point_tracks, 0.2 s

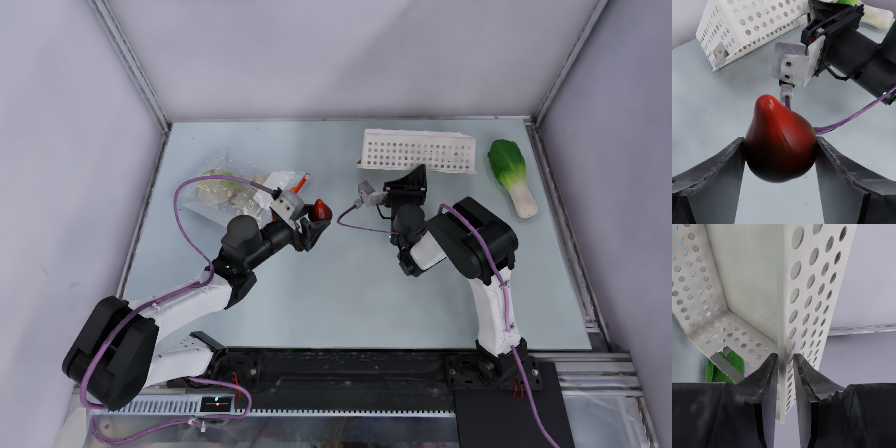R 204 -132 1010, 9 -91 41, -5 -42 -91, 12. L -41 -20 900, 74 -56 37, 67 63 -39, 49. Camera 958, -3 -50 -86
0: (418.7, 214.1, 0.961)
1: (418.3, 173.7, 1.025)
2: (420.1, 166.7, 0.996)
10: (273.9, 247.1, 0.856)
11: (328.0, 224.9, 0.887)
12: (307.3, 205.4, 0.914)

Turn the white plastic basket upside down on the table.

0: (418.4, 213.5, 0.961)
1: (417.3, 172.5, 1.023)
2: (418.9, 165.9, 0.995)
10: (273.9, 247.1, 0.856)
11: (327.0, 224.0, 0.888)
12: (308.2, 206.2, 0.912)
